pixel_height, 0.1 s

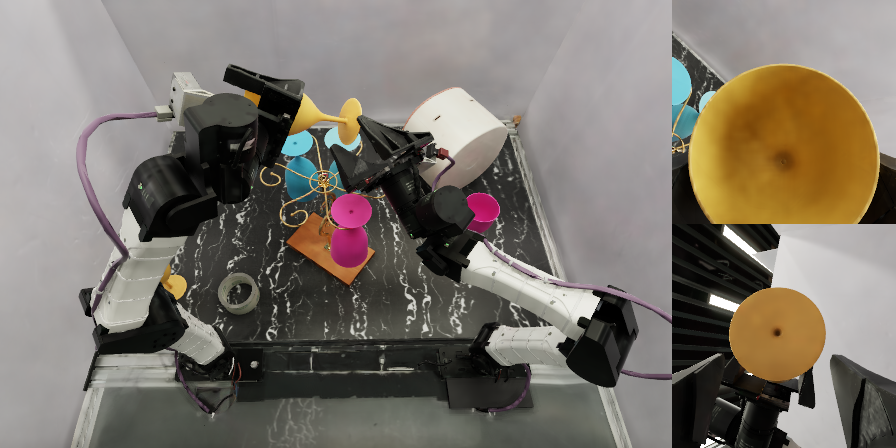R 13 475 446, -48 -41 77, -47 87 17, 88. L -91 415 453, 8 18 98, 43 -89 12, 80. Camera 959, -3 86 51, 100 3 0

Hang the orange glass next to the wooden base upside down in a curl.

R350128494500496499501 L284107544500500500476
